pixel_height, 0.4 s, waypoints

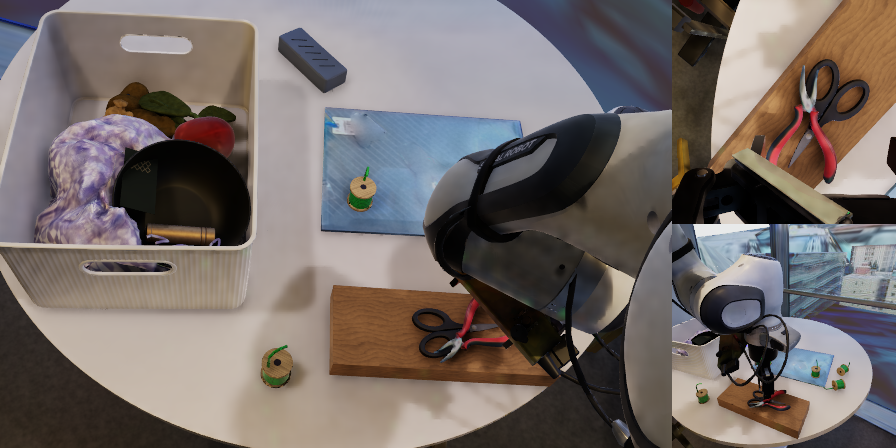R 266 728 379, -9 99 4, -63 -9 77, 85. Camera 847, 10 83 55, 99 -13 0

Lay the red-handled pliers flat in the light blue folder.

R481316114501507500500
